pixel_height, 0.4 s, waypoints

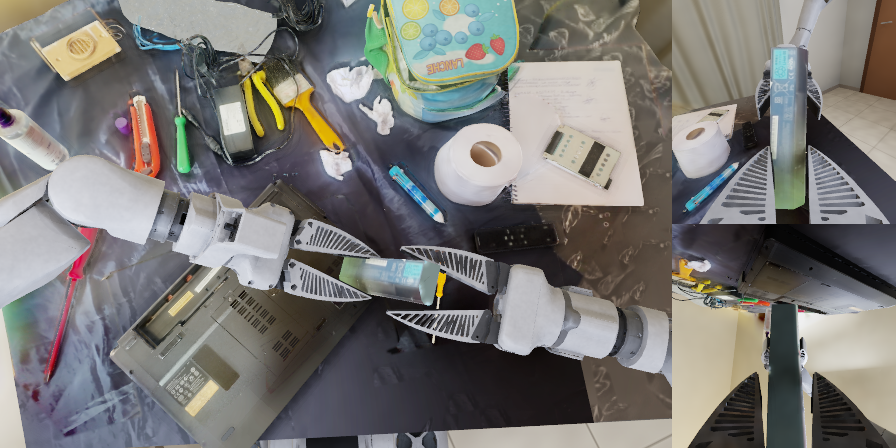R 110 579 95, -97 5 23, -23 12 -97, 68. L 62 621 112, 89 42 -17, -23 10 -97, 44. Camera 781, 4 96 28, 100 -4 0

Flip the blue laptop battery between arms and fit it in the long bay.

R405283201501500500462 L363274160500500500488
